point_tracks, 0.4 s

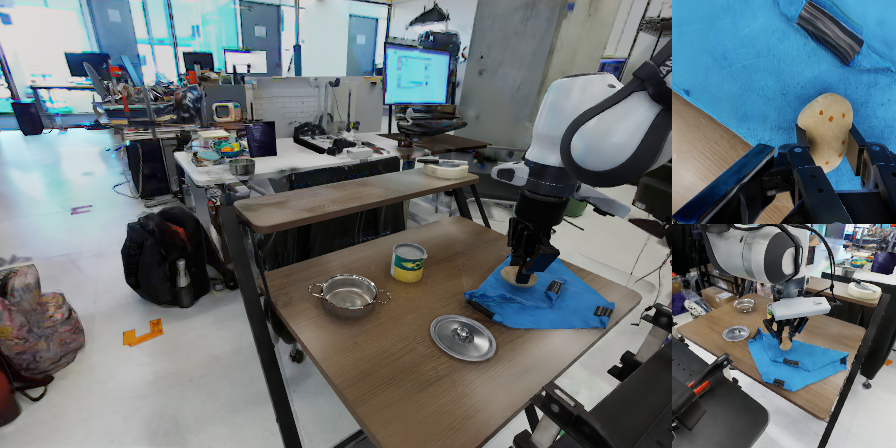R 351 93 638, -3 90 43, -8 43 -90, 28. Camera 382, 4 -90 -43
0: (538.0, 215.3, 0.586)
1: (514.7, 265.9, 0.659)
2: (525.2, 279.8, 0.616)

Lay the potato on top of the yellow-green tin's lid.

0: (504.5, 184.4, 0.574)
1: (487.0, 242.8, 0.635)
2: (490.5, 248.0, 0.617)
